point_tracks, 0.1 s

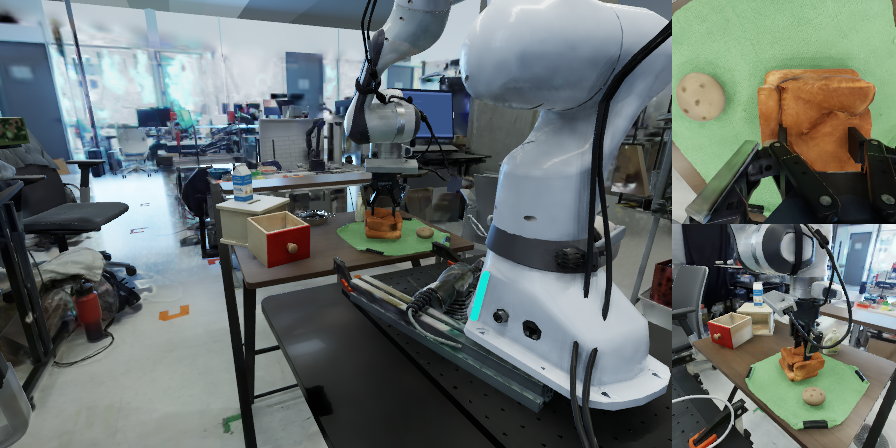R 138 -23 1046, 0 95 30, -100 -1 3, 58. Camera 350, 0 -95 -30
0: (384.5, 175.6, 1.010)
1: (396.2, 216.1, 1.045)
2: (369.7, 216.0, 1.048)

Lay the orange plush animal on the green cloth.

0: (383.2, 177.2, 1.022)
1: (396.6, 217.5, 1.058)
2: (365.1, 216.7, 1.059)
